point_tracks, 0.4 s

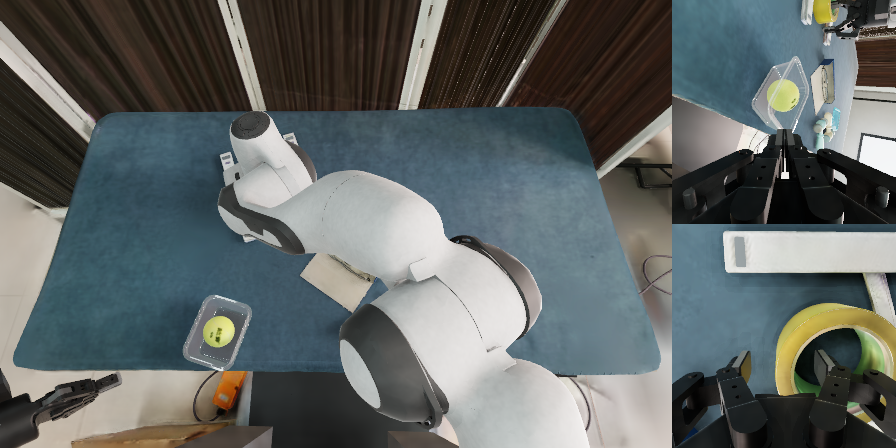R -145 -41 924, 0 39 92, -35 -86 37, 56. L -412 288 664, 73 -20 65, 44 -59 -67, 1. Camera 870, 0 -39 -92
0: (270.7, 184.3, 0.813)
1: (283.1, 220.6, 0.909)
2: (274.4, 195.2, 0.938)
10: (23.9, 418.7, 0.585)
11: (109.2, 380.9, 0.657)
12: (108.9, 384.3, 0.671)

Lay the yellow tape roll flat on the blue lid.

0: (271.2, 184.1, 0.811)
1: (283.7, 220.6, 0.907)
2: (275.1, 195.2, 0.935)
10: (23.9, 418.7, 0.585)
11: (109.3, 380.9, 0.657)
12: (109.0, 384.2, 0.670)
